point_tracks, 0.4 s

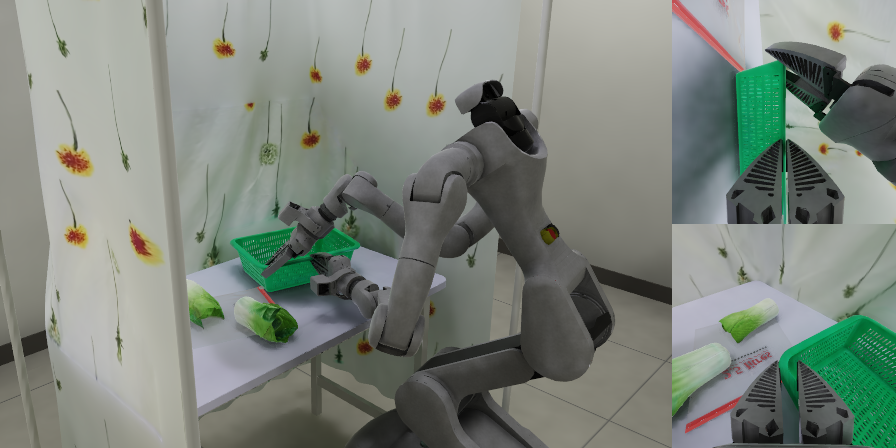R -196 131 1893, -69 65 30, 2 -40 91, 31. L -63 100 1942, -50 -30 82, 0 -94 -34, 5. Camera 857, 0 -94 -34
0: (295.7, 242.7, 1.856)
1: (266.4, 274.0, 1.870)
2: (268.4, 265.7, 1.916)
10: (334.6, 272.7, 1.844)
11: (314.3, 254.1, 1.938)
12: (314.5, 262.1, 1.947)

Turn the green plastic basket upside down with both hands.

0: (297.3, 237.9, 1.851)
1: (268.0, 269.0, 1.866)
2: (269.9, 261.4, 1.910)
10: (336.3, 267.6, 1.840)
11: (316.0, 250.1, 1.934)
12: (316.0, 256.4, 1.941)
